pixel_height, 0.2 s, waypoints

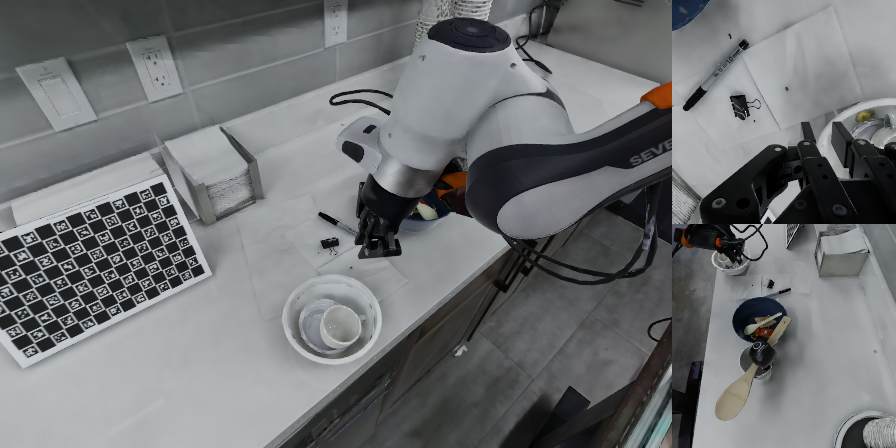R 51 451 372, -20 97 10, 21 14 -97, 23. Camera 570, 1 73 68, 100 -1 0

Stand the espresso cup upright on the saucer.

R353267119493482498501
